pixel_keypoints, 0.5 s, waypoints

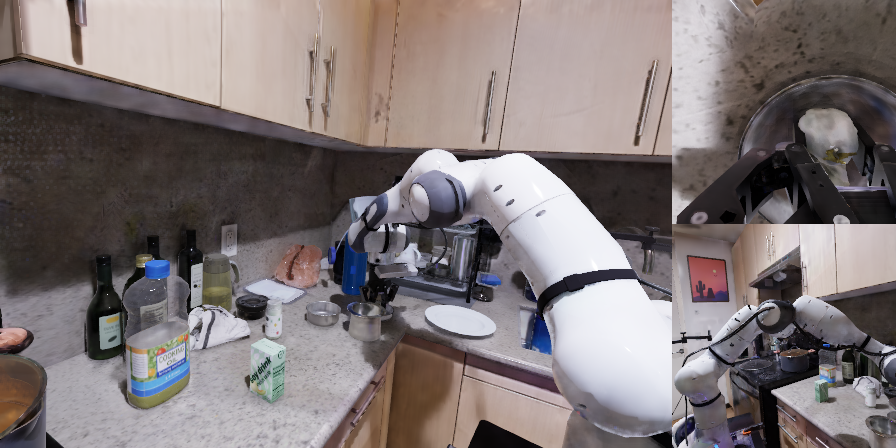R 139 292 1090, -4 99 13, -93 1 -37, 38. Camera 470, 7 -99 -16

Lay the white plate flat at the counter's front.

R542579504550628509529631502
